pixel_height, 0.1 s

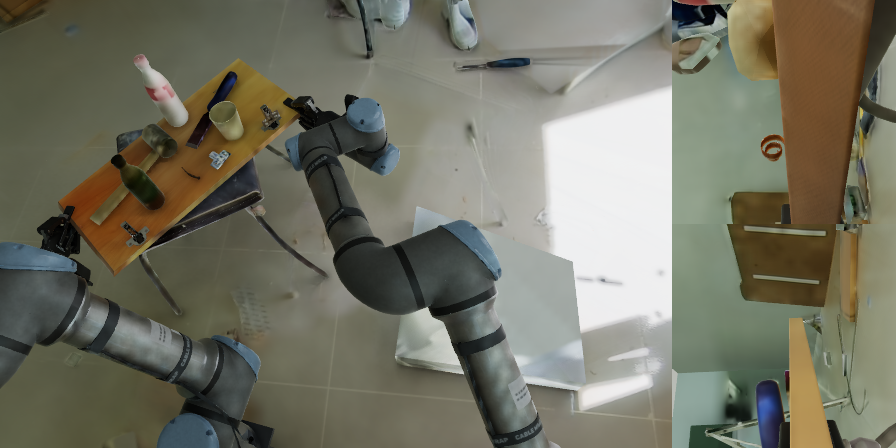R -288 992 887, -76 0 64, -2 100 -3, 18. L -827 991 624, 17 0 99, -3 100 1, 17. Camera 1439, -15 87 47, 99 17 0

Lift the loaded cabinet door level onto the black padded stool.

R291107439500500500482 L073214442500500500483
